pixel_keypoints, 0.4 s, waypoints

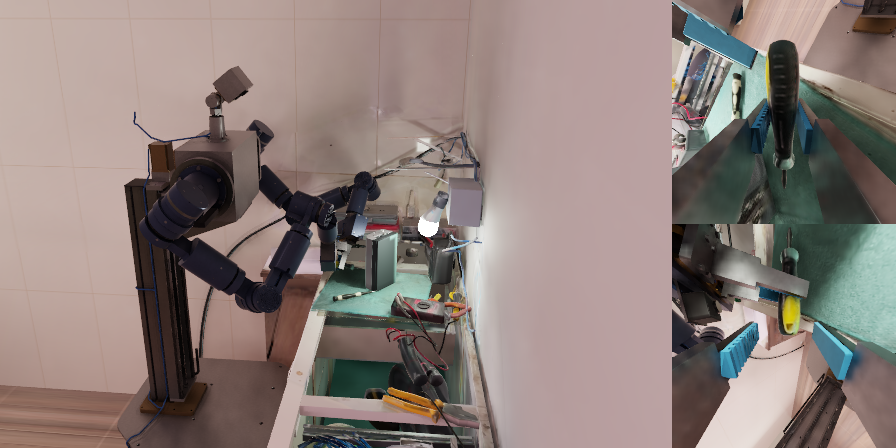R -19 105 1897, 2 43 90, -1 90 -43, 51. L 12 133 1939, -26 92 -30, -39 18 90, 22. Camera 845, 0 -94 -34

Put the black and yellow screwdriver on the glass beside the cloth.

R492522491494531490494558492 L513511500502562495505562505
